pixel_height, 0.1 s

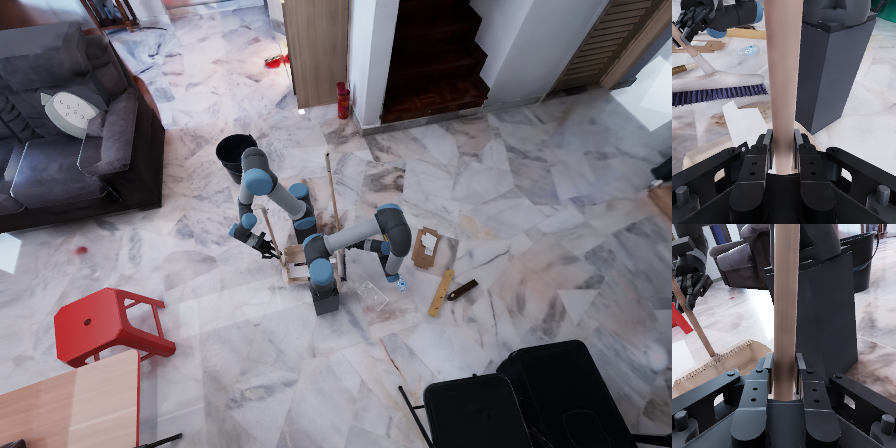R 33 1664 873, -92 24 32, 38 27 88, 18. L -333 1636 759, 81 51 -29, -33 -1 -94, 17. Camera 1918, 0 86 51, 100 0 0

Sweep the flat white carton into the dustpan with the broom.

R343239257500500499482 L278255283501500500483
